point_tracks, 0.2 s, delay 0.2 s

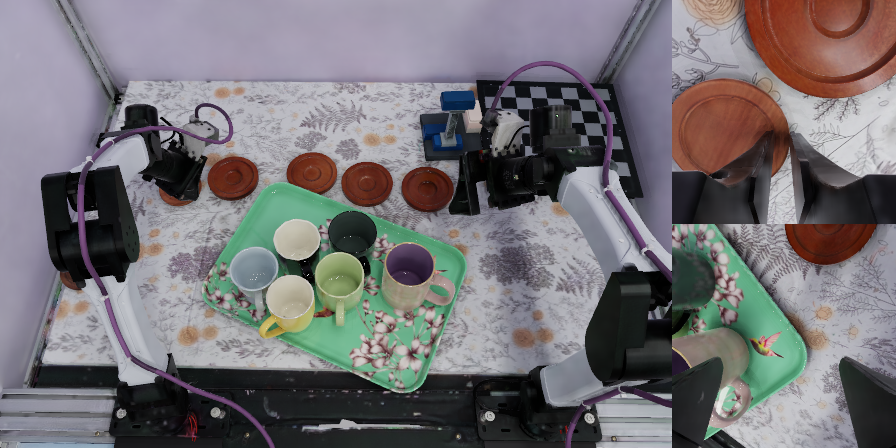R 241 -40 937, -48 1 88, 86 -18 47, 89. L -302 -70 1122, 35 10 93, 76 54 -35, 11. Camera 948, -2 -51 -86
0: (527.3, 197.6, 0.832)
1: (449.5, 206.1, 0.912)
2: (495.4, 196.1, 0.963)
10: (154.4, 180.3, 1.010)
11: (197.4, 194.5, 1.117)
12: (187.5, 186.8, 1.128)

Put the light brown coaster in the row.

0: (527.3, 197.6, 0.832)
1: (449.4, 206.1, 0.911)
2: (495.3, 196.1, 0.963)
10: (154.0, 180.8, 1.009)
11: (195.3, 194.1, 1.117)
12: (189.0, 189.2, 1.124)
